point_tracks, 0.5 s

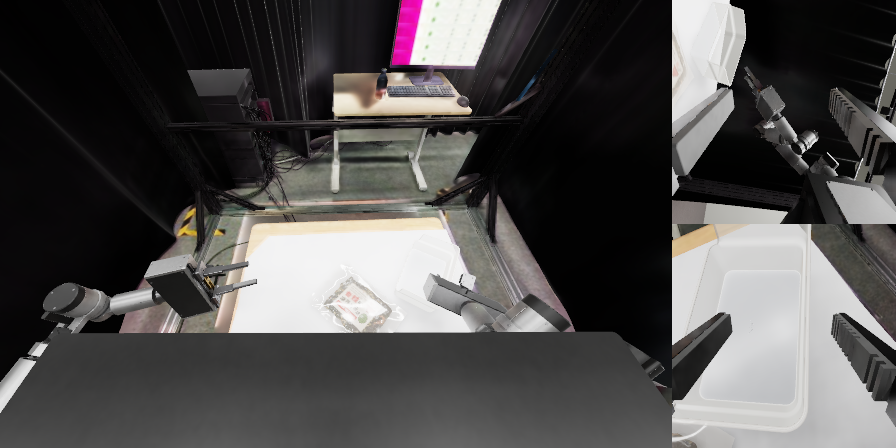R 314 161 628, 25 -7 97, 90 38 -21, 59. L -209 118 539, 97 -21 15, -7 -78 -63, 57. Base. Head 0 52. Camera 738, -1 -62 -79
0: (462.6, 299.2, 0.513)
1: (435.8, 276.2, 0.637)
2: (464.7, 288.7, 0.620)
10: (193.3, 286.8, 0.520)
11: (242.0, 263.1, 0.515)
12: (252.2, 284.0, 0.563)
base: (0.000, 0.000, 0.000)
head: (0.000, 0.906)

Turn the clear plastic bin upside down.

0: (466.3, 296.2, 0.517)
1: (442.2, 272.1, 0.640)
2: (470.6, 285.3, 0.621)
10: (193.2, 286.8, 0.520)
11: (242.2, 263.5, 0.515)
12: (252.0, 283.8, 0.562)
